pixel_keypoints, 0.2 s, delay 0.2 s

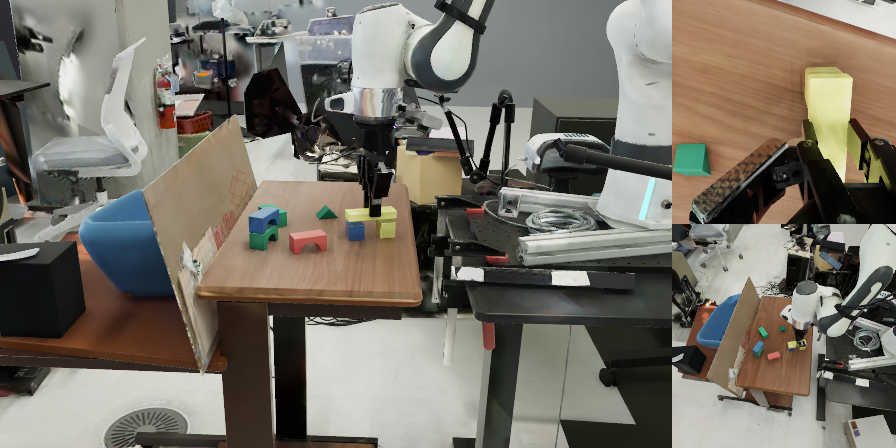R 65 -30 1181, 0 94 34, 25 33 -91, 29. Camera 428, 0 -94 -34

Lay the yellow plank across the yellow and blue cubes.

R538385502534479491538485513
